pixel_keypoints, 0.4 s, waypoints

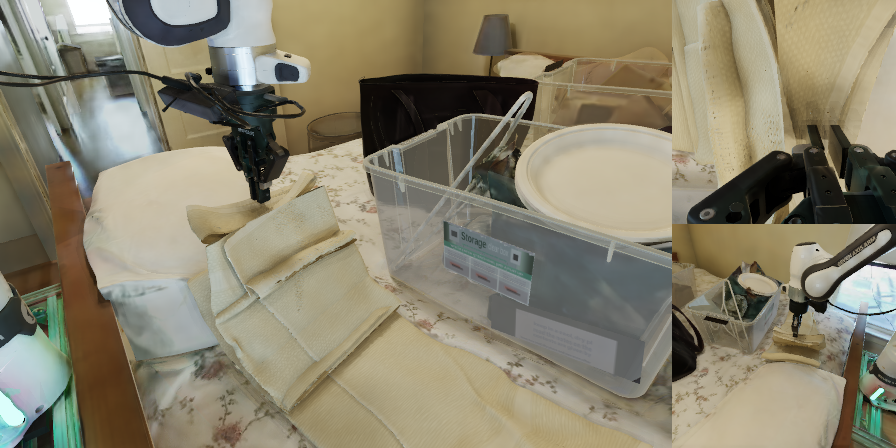R -119 -49 661, 2 86 50, -72 -33 60, 12. Camera 539, -4 -86 -51

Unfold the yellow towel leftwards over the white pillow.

R385301535402416539395411527
